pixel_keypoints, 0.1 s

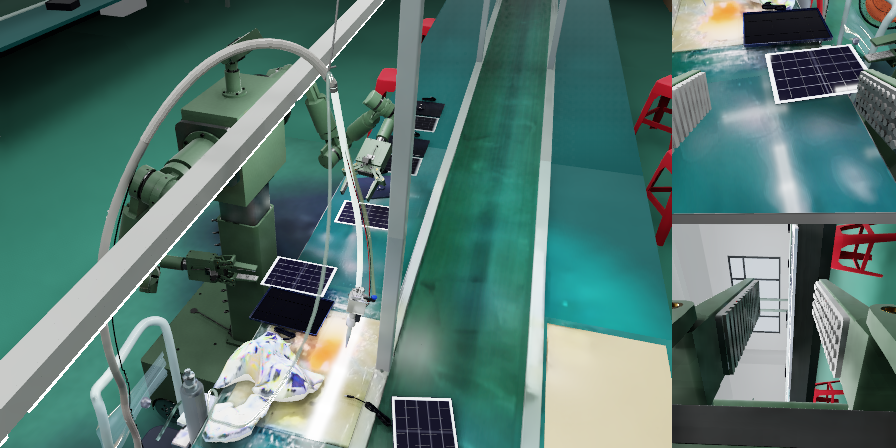R -265 157 2026, 98 12 -17, 0 83 56, 33. L 60 -89 2059, -41 84 -36, -89 -26 38, 84. Camera 1277, 0 -83 -56

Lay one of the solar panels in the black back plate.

R382568500417564499419587502 L533414500503453501534466499
